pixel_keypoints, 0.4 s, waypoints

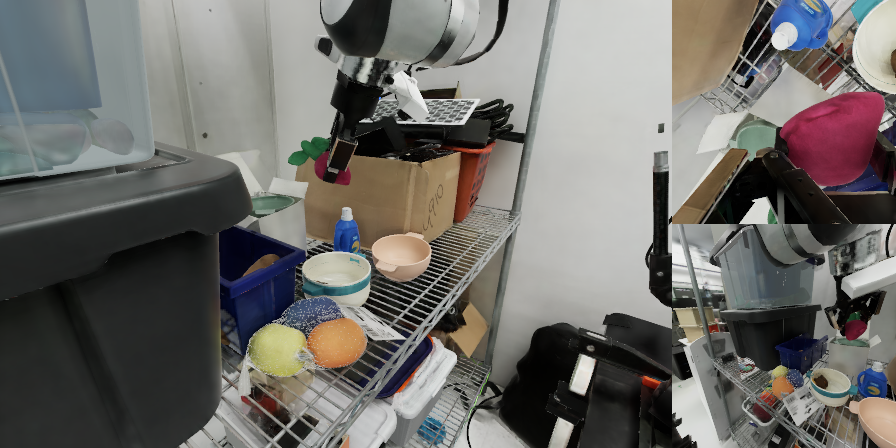R -10 -101 618, -30 73 62, -3 64 -76, 54. Camera 360, -1 -93 -37

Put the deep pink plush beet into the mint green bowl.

R461349600447415575437425632
